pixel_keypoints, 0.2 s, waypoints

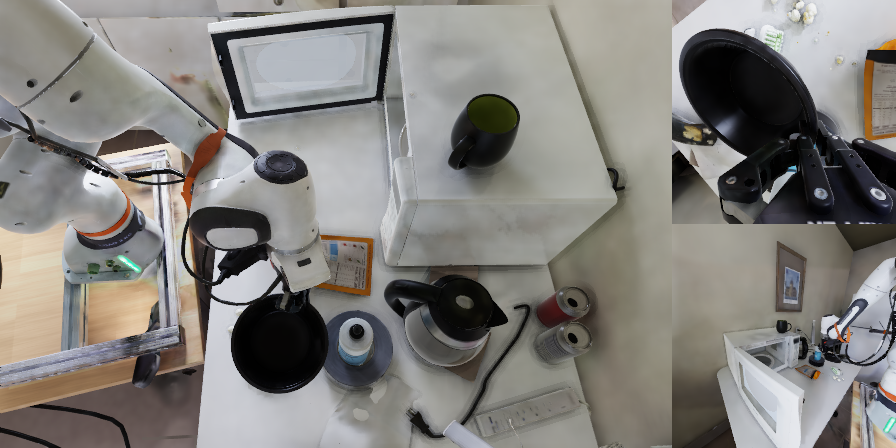R -65 150 823, 2 66 75, 39 -69 60, 12. Camera 960, 0 -46 -89

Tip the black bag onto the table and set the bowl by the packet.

R454527536453595529458584521
